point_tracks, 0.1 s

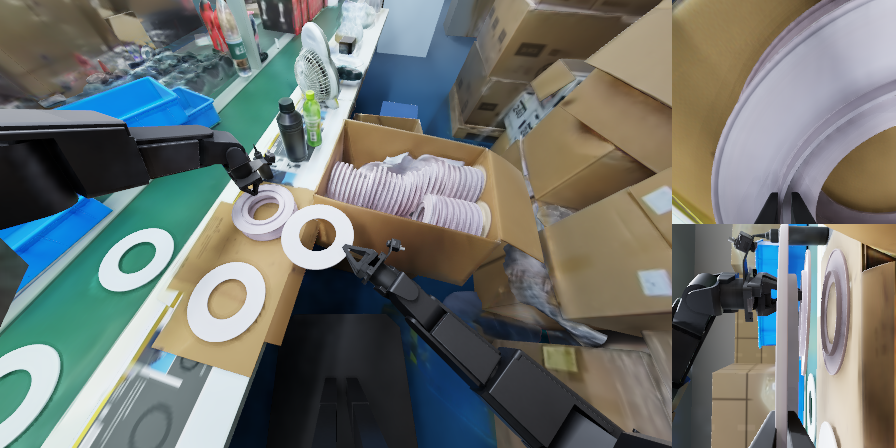R 29 65 492, -76 -57 32, 0 49 87, 4. L -269 -105 617, -1 50 87, 65 66 -37, 6. Base. Camera 543, 0 -50 -87
0: (385.7, 279.2, 0.453)
1: (347.3, 247.1, 0.482)
2: (346.8, 250.6, 0.502)
10: (237.7, 163.6, 0.513)
11: (255.9, 194.4, 0.612)
12: (252.1, 189.7, 0.622)
base: (0.000, 0.000, 0.000)

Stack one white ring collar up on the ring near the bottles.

0: (387.6, 280.0, 0.453)
1: (349.0, 248.0, 0.482)
2: (348.5, 250.8, 0.499)
10: (241.7, 169.0, 0.531)
11: (258.3, 197.6, 0.631)
12: (255.3, 194.0, 0.638)
